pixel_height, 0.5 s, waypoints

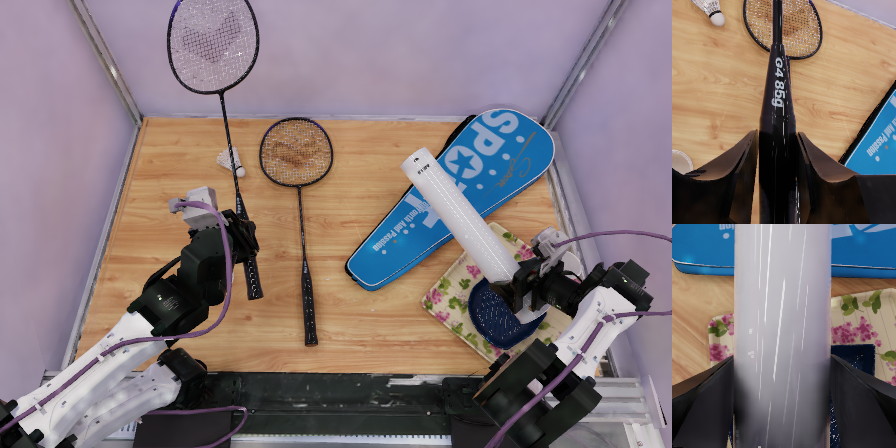R 340 820 358, -57 43 70, 79 4 61, 64. L -174 752 431, 5 30 95, 94 -35 6, 25. Camera 982, 0 86 50, 100 -1 0

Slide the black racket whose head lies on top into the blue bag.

R539264202502515497479 L250245178489524516475
